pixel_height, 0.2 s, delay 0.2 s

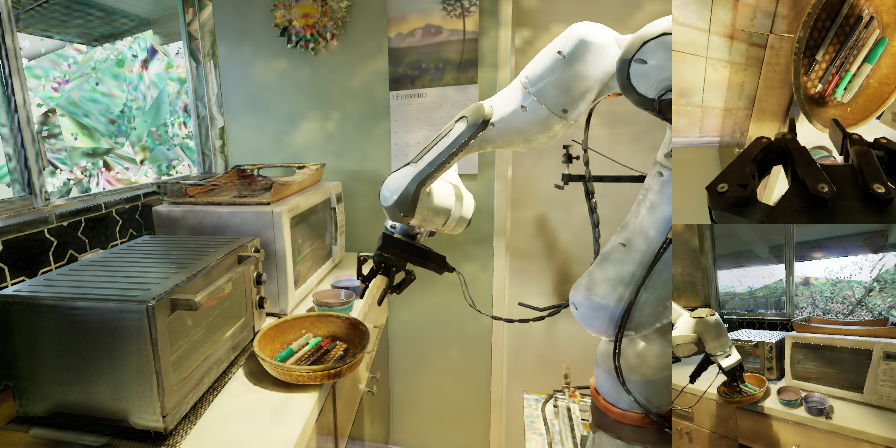R 63 385 938, -41 90 12, -91 -41 -2, 41. Camera 741, -1 22 98, 100 5 0

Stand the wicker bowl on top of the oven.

R378310354490521497499
